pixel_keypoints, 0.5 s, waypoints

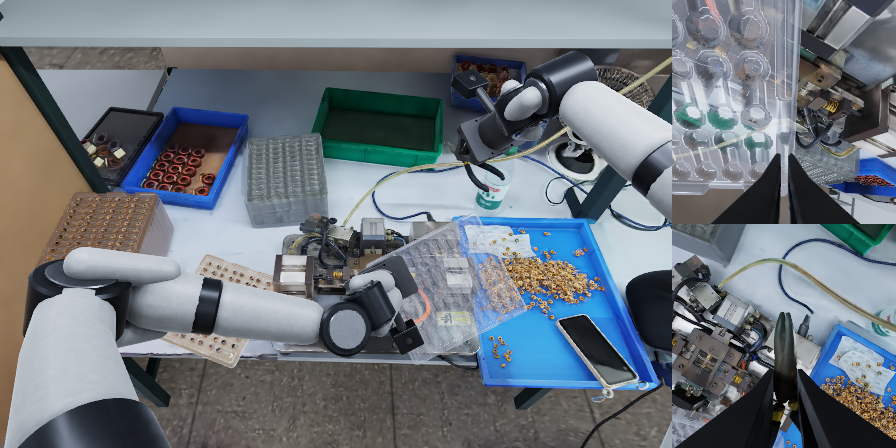R 226 -125 747, -24 19 95, 88 -37 30, 15. L 72 102 752, 1 3 100, -89 45 0, 4. Camera 877, 0 -62 -78

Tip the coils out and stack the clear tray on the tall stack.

R673363505626405508634400502 L505586492495591490504583493
